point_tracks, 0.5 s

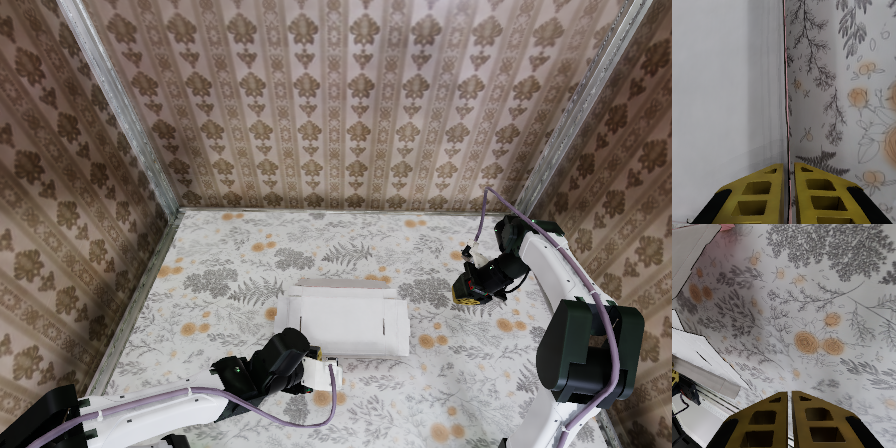R 281 172 807, -50 58 64, 87 36 34, 0. L -42 295 769, 49 11 86, -2 99 -12, 1. Camera 856, 0 -67 -74
0: (499.1, 272.9, 0.730)
1: (454.4, 297.3, 0.804)
2: (460.9, 299.8, 0.811)
10: (283.2, 371.7, 0.665)
11: (316.9, 362.9, 0.768)
12: (317.2, 352.9, 0.770)

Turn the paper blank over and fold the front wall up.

0: (499.0, 272.9, 0.730)
1: (454.4, 297.3, 0.804)
2: (460.9, 299.8, 0.811)
10: (286.2, 377.1, 0.694)
11: (318.8, 374.1, 0.792)
12: (319.2, 364.7, 0.797)
